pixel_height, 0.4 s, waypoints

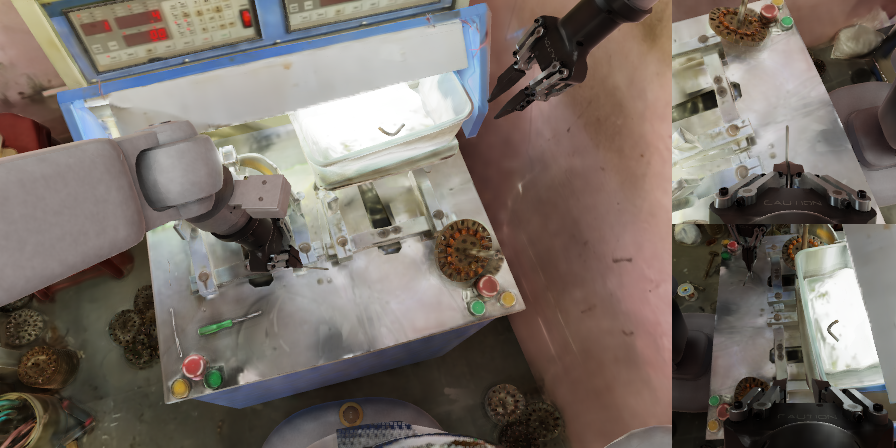R 216 516 392, -43 90 -8, -19 0 98, 28. L -58 694 226, 37 93 -5, -11 -1 -99, 3. Camera 845, 0 92 39, 100 0 0

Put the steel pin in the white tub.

R498105329500500500499 L325200288501456495497
